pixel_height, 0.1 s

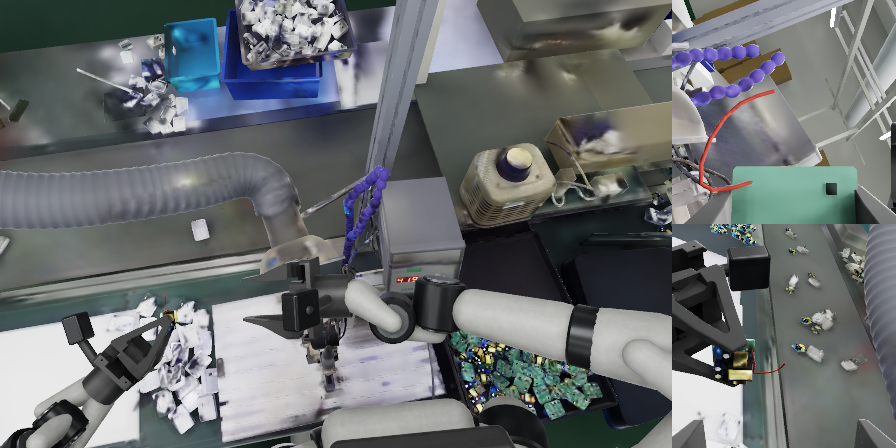R -114 571 171, -99 17 1, -6 -44 90, 49. L -260 666 162, 68 -17 71, 14 -93 -35, 37. Camera 1063, 0 90 44, 100 0 0

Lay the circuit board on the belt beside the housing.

R257298496500499501502 L164324371495497508463
